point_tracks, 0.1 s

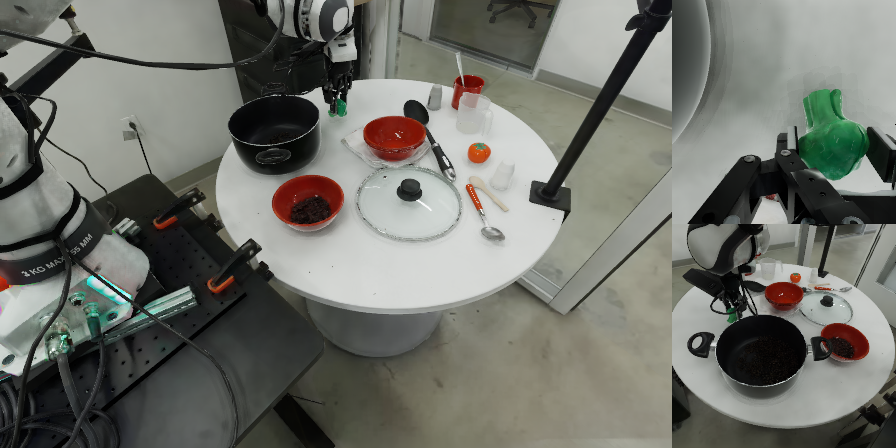R 9 -354 1005, 3 65 76, 53 -65 55, 53. Camera 578, -6 -65 -76
0: (338.2, 67.2, 0.914)
1: (332.7, 112.9, 0.985)
2: (345.2, 101.9, 1.025)

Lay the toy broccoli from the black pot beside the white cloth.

0: (338.7, 72.2, 0.932)
1: (337.9, 113.6, 1.014)
2: (343.3, 108.5, 1.031)
